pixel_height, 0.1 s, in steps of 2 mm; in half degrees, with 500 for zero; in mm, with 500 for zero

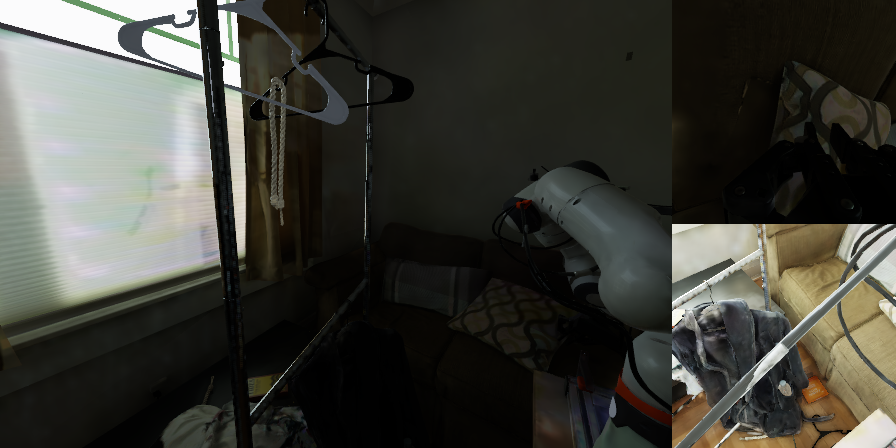R 831 600 887, -12 86 50, -77 -39 50, 19. Camera 824, 0 19 98, 100 0 0

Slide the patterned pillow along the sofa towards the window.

R571358072508511510486
